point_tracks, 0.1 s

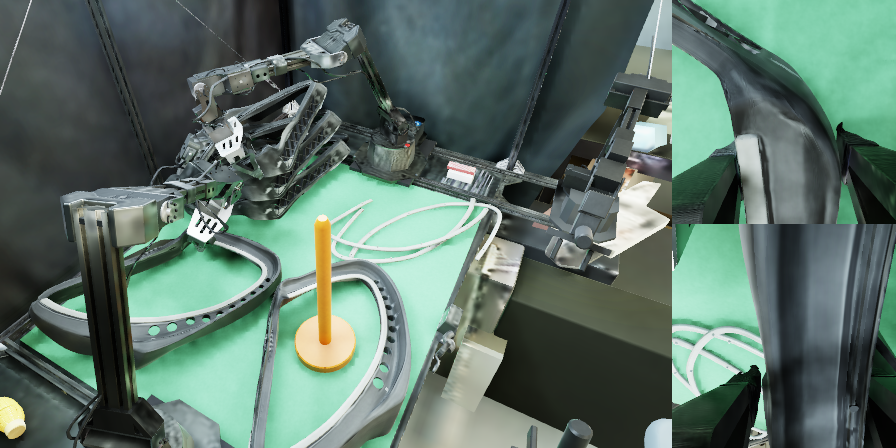R -179 -128 961, 37 67 64, -23 -61 76, 46. L -297 35 953, -45 52 73, 25 -71 66, 47. Camera 723, 1 -73 -68
0: (230.3, 125.3, 0.883)
1: (259.4, 175.8, 0.936)
2: (256.9, 161.2, 0.986)
10: (218.6, 211.2, 0.865)
11: (212.1, 229.0, 0.975)
12: (198.6, 250.6, 0.930)

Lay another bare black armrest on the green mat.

0: (231.9, 127.4, 0.886)
1: (260.2, 172.3, 0.955)
2: (259.2, 167.6, 0.971)
10: (217.6, 208.7, 0.860)
11: (206.9, 234.3, 0.954)
12: (202.3, 241.6, 0.939)
